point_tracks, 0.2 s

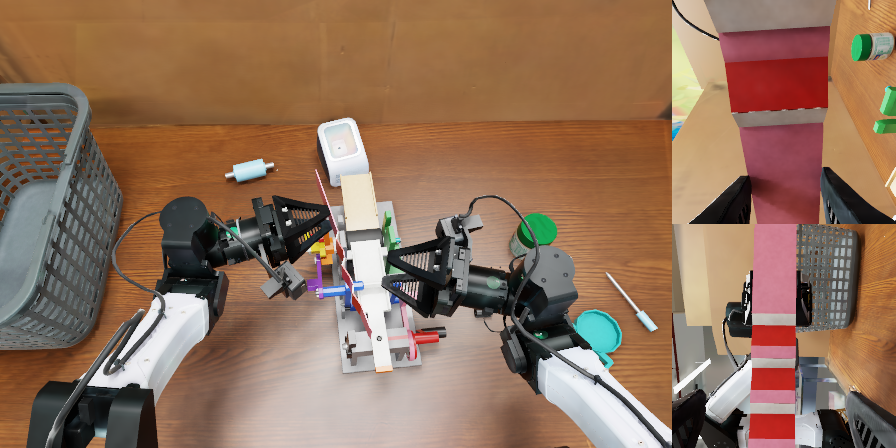R 79 64 635, -98 -18 11, 1 48 88, 83. L -20 -6 668, 96 -26 12, 2 47 88, 39. Camera 866, -1 -48 -88
0: (483.3, 288.1, 0.622)
1: (398.0, 255.5, 0.589)
2: (390.6, 285.0, 0.680)
10: (239.9, 242.3, 0.654)
11: (322.9, 229.2, 0.694)
12: (321.1, 209.5, 0.643)

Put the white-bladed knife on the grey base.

0: (492.0, 289.9, 0.616)
1: (406.5, 257.7, 0.582)
2: (397.5, 287.3, 0.673)
10: (239.9, 242.2, 0.654)
11: (322.3, 223.0, 0.677)
12: (321.7, 216.3, 0.660)
